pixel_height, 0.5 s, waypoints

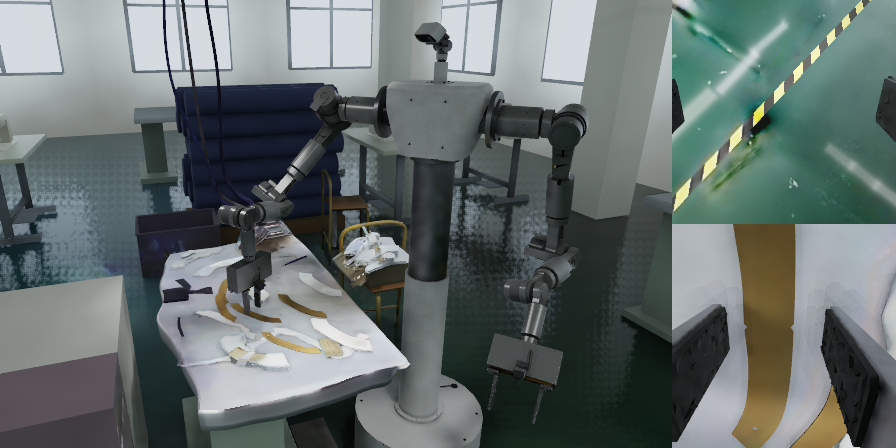R -279 840 1496, 0 100 1, -55 1 -84, 43. L 427 852 1000, -36 70 -61, -86 -1 50, 94. Base. Head -50 50. Camera 877, 0 34 94, 100 0 0

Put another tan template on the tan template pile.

R252308032500500500501 L512412025500500500500
